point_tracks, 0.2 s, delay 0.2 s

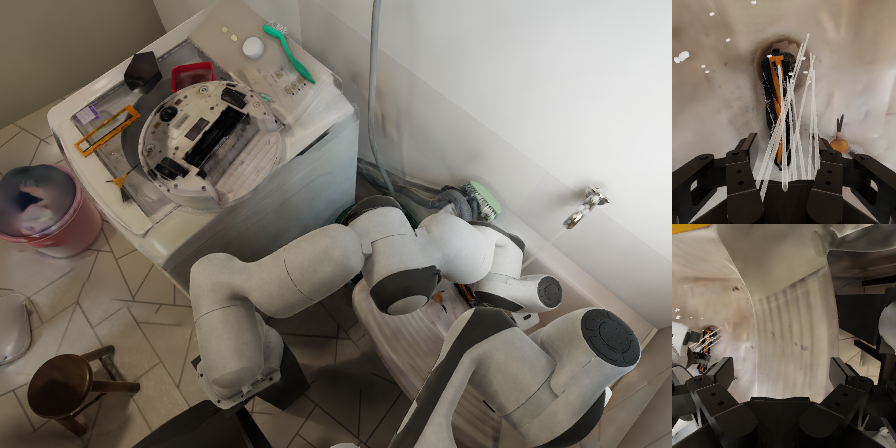R 311 286 759, -1 48 88, -75 58 -33, 85. L 434 222 1225, -11 22 97, -91 38 -19, 46. Camera 1300, 0 -46 -89
0: (533.4, 368.3, 0.654)
1: (522.7, 360.2, 0.776)
2: (487.5, 400.4, 0.742)
10: (502.9, 296.9, 1.108)
11: (473.1, 303.7, 1.218)
12: (491.8, 294.5, 1.231)

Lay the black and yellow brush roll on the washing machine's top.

10: (492.5, 301.1, 1.178)
11: (466.6, 307.4, 1.290)
12: (484.1, 297.6, 1.301)
